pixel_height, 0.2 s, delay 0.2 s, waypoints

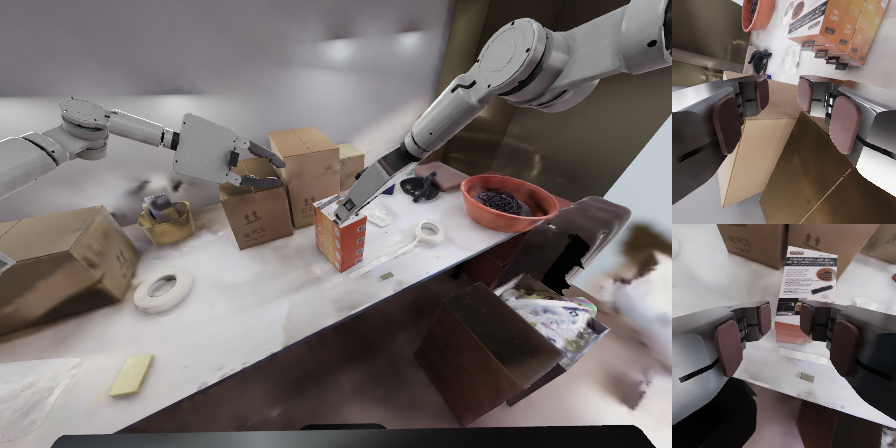R 22 371 519, -37 80 48, 74 -6 67, 46. L -196 333 698, 75 52 41, -31 82 -47, 47. Base. Camera 638, -1 62 79, 100 2 0

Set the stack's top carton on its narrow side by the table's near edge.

R347213267500498500499 L280174306500500500498 B481503479
